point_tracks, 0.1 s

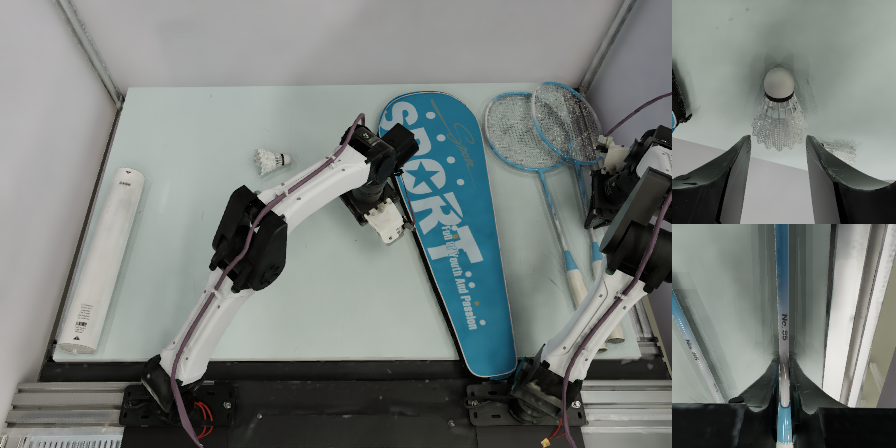R 534 -5 1069, -5 25 97, 99 10 3, 7. L 35 -71 1058, -3 25 97, -81 57 -17, 42. Camera 947, -2 -51 -86
0: (625.9, 205.7, 0.952)
1: (585.0, 221.1, 1.068)
2: (597.6, 222.4, 1.069)
10: (357.2, 169.0, 0.942)
11: (341.2, 197.9, 1.053)
12: (365.0, 181.4, 1.064)

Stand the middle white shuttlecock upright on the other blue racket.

0: (626.0, 205.7, 0.952)
1: (586.6, 221.3, 1.068)
2: (596.0, 222.2, 1.069)
10: (357.4, 172.7, 0.943)
11: (341.0, 200.2, 1.054)
12: (364.5, 184.4, 1.065)
